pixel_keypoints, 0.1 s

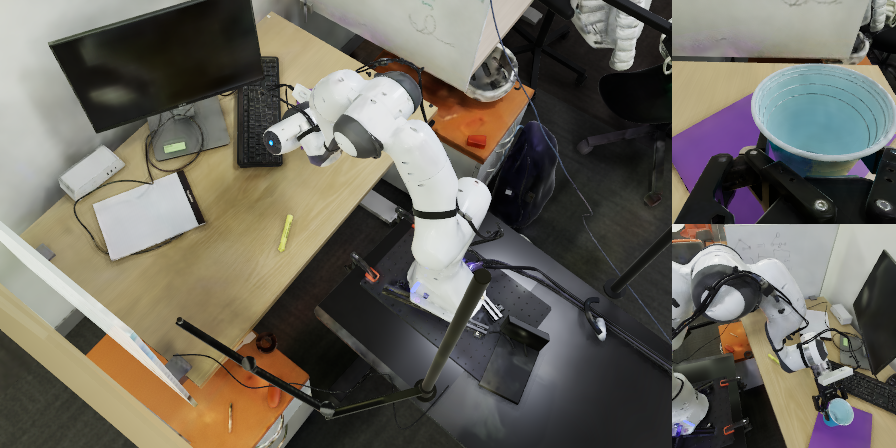R 2 -350 2010, 51 -39 77, 81 52 -28, 82. Camera 1733, 0 -46 -89

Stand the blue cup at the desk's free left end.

R477353497484325498512350497
